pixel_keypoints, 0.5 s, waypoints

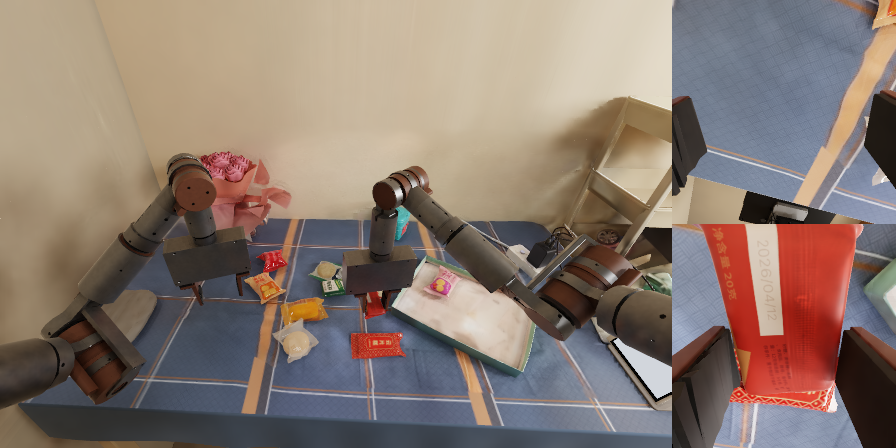R 87 180 727, -1 81 58, 99 -9 15, 42. L -246 146 683, -1 82 58, 95 -18 27, 72. Base. Camera 639, 1 -82 -58

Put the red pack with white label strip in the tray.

R596543534577603533595589549 L373537500 B500500500
